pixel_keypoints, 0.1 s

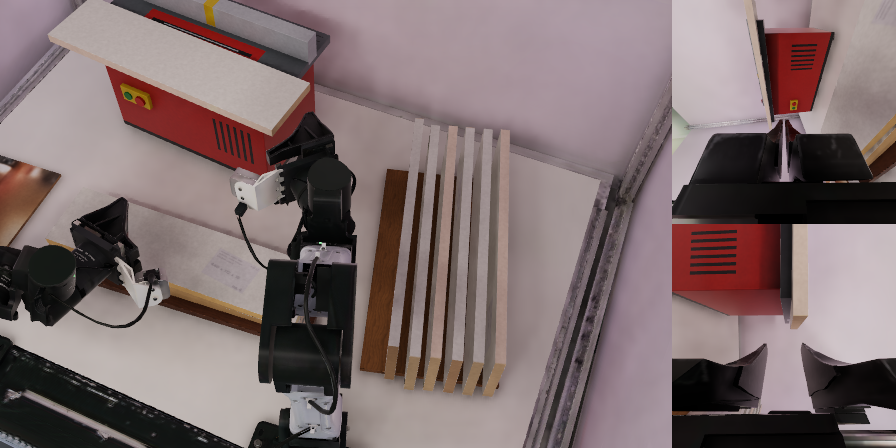R -44 -137 1141, -41 -72 56, 0 -61 -79, 48. L -310 -20 1087, 55 -60 58, -5 67 74, 0. Camera 1073, 0 -58 -82

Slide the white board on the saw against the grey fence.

R514427498481365493479322495 L221516500290453498288439498
